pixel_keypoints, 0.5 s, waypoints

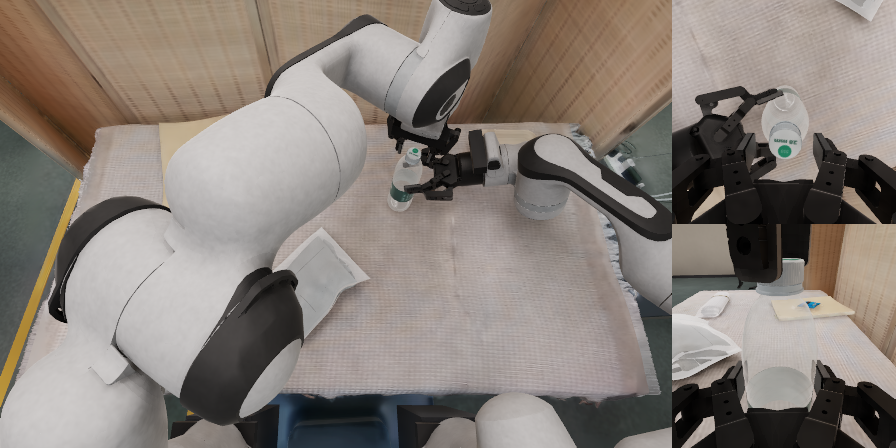R 171 -111 848, -96 9 26, 2 -92 39, 56. L 164 -151 758, 1 39 92, -93 -33 15, 52. Camera 873, -2 -39 -92

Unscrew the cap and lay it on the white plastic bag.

R628419500574439509572419491 L591334502571388497586395506
